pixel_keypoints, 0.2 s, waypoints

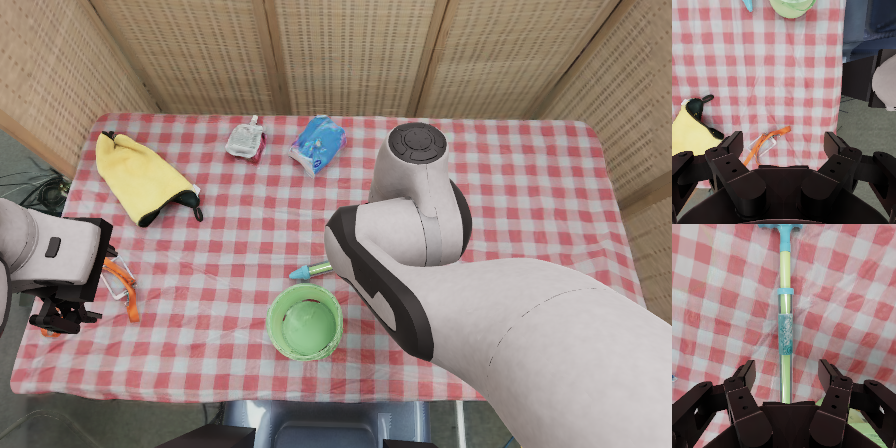R 95 20 751, -1 36 93, 27 90 -35, 65. L -344 88 551, -1 36 93, -3 93 -36, 85. Camera 861, 1 -36 -93

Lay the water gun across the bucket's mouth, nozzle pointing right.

R553492541538500532550549537 L209557500258646498276537501
